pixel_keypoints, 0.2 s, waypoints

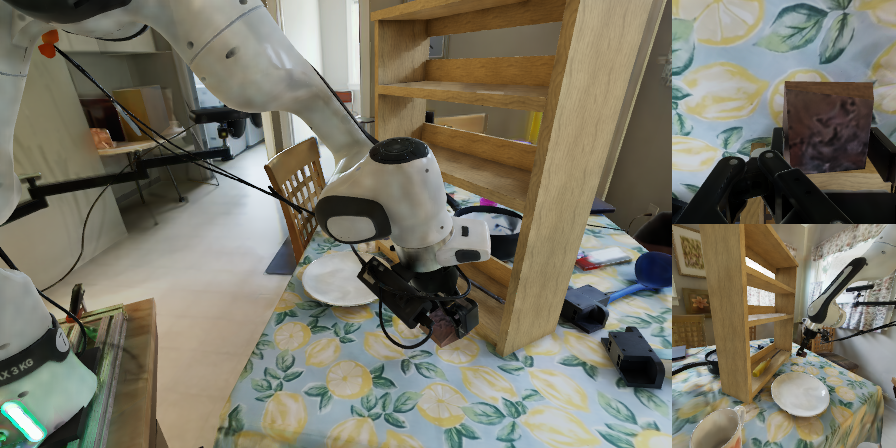R 196 171 601, 35 77 53, -47 -35 81, 59. Camera 490, -5 -90 -43

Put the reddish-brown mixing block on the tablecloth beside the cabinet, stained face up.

R619600478640679508623658455
